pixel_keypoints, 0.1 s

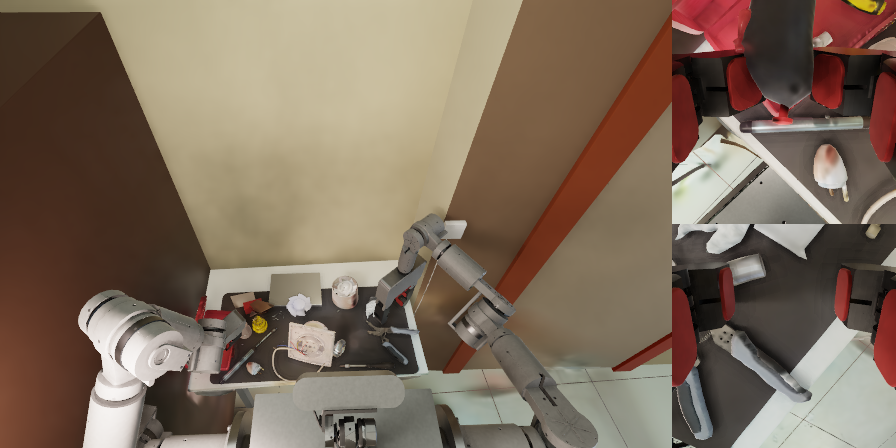R 209 324 1360, -1 62 78, 78 -48 40, 92. L -391 421 1188, -25 43 86, 69 -54 47, 12. Camera 1259, 1 -66 -75

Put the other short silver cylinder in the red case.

R558608501542644498565617502 L380683512385687509378693513
